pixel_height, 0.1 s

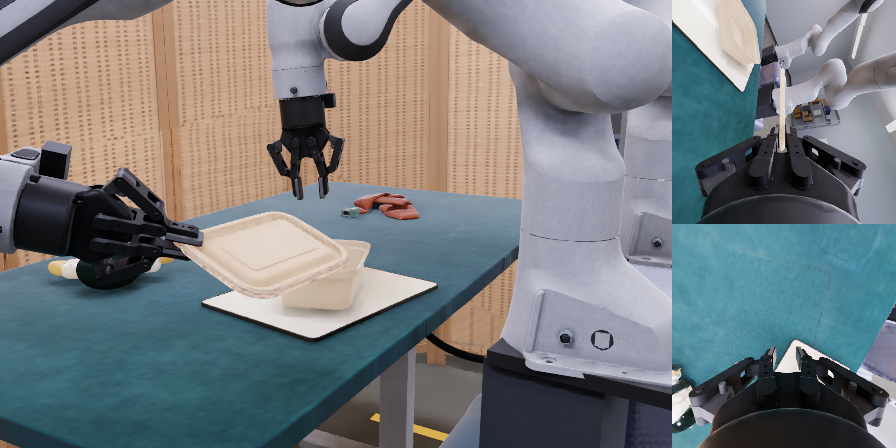R -44 211 1196, 10 99 -2, 98 -10 -17, 32. L -158 180 702, 95 25 19, 29 -94 -21, 8. Camera 340, 0 22 97, 100 0 0

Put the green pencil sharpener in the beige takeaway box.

R317184129500500500504 L183242160500500500492
